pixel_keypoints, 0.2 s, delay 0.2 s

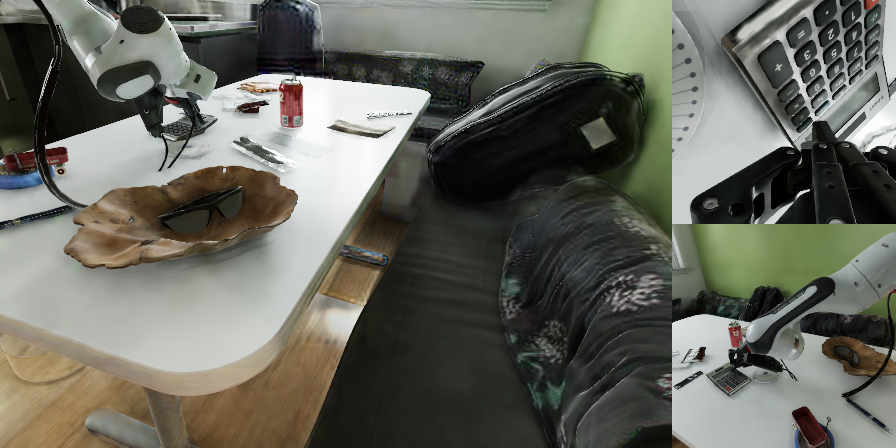R -356 -266 1006, -6 27 96, -47 -86 21, 0. Camera 328, 4 -86 -51

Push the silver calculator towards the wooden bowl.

R341309490358356490356347491
